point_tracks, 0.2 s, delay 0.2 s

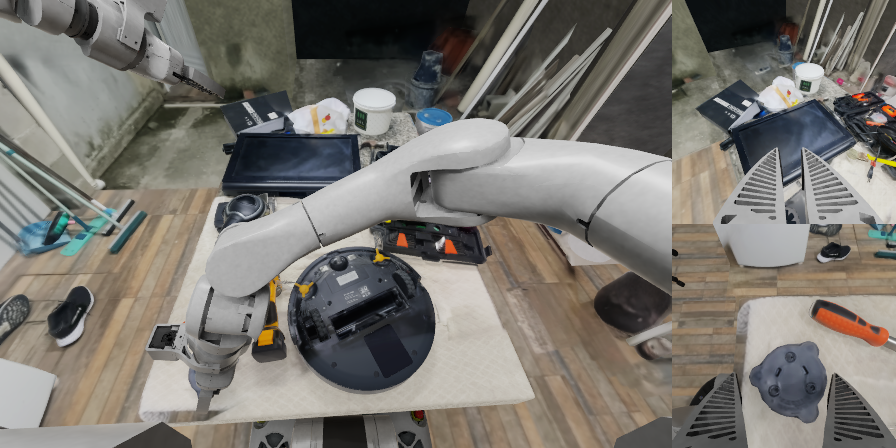R -255 305 555, -37 62 69, -2 -75 66, 118. L -273 -299 604, 32 -5 94, 89 35 -29, 27. Base. Head 0 50. Camera 650, 1 -65 -76
0: (215.5, 356.6, 0.472)
1: (201.4, 413.8, 0.510)
2: (220.3, 338.1, 0.601)
10: (163.5, 62.6, 0.491)
11: (221.4, 92.2, 0.597)
12: (205.3, 87.9, 0.611)
base: (0.000, 0.000, 0.000)
head: (0.000, 0.867)

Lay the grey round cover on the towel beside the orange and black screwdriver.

0: (208.5, 346.4, 0.426)
1: (193.2, 410.8, 0.463)
2: (215.4, 328.7, 0.555)
10: (163.3, 62.6, 0.491)
11: (221.5, 92.2, 0.597)
12: (205.2, 87.8, 0.611)
head: (0.000, 0.865)
